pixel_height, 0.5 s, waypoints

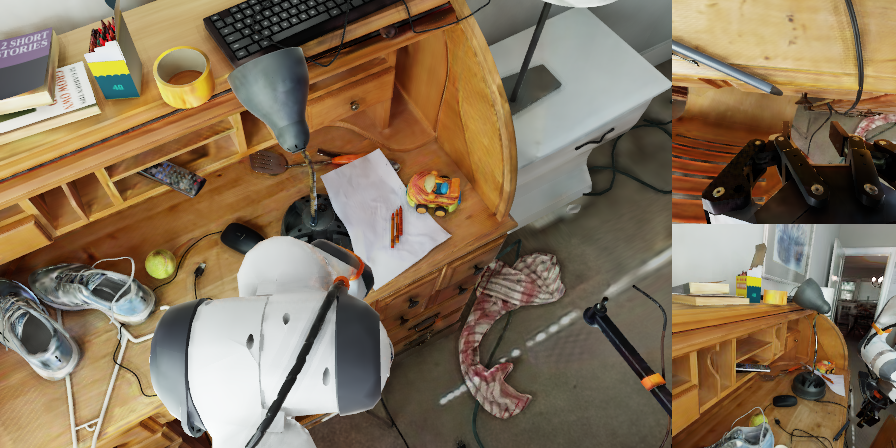R -1 1177 367, -16 93 33, 84 -4 54, 50. Camera 1311, 0 87 49, 100 0 0

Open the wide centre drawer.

R330344049503508501501
